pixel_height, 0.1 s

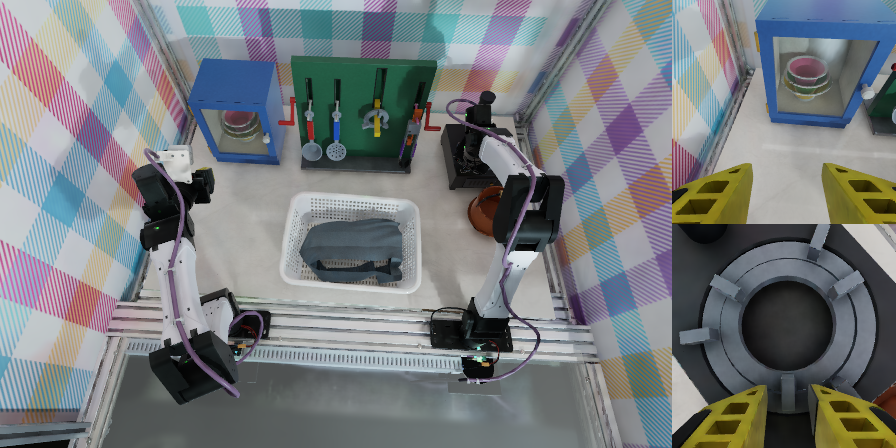R 402 847 645, 30 86 41, 80 1 -60, 26. L -330 693 495, -4 42 90, 100 0 4, 43. Camera 944, 0 89 46, 100 0 0

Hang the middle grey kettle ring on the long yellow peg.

R472162097500500500474 L194172251500500500501
